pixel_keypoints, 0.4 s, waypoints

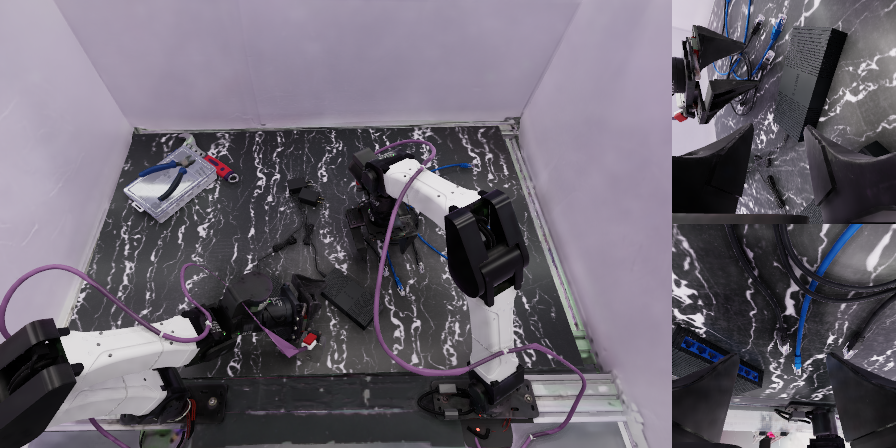R 108 62 900, 2 55 84, 97 -21 12, 85. L -32 148 798, 86 -1 50, -20 91 36, 48. Camera 843, 0 -53 -84

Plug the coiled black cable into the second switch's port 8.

R551497500524548499569532500 L428612495476597518492588471
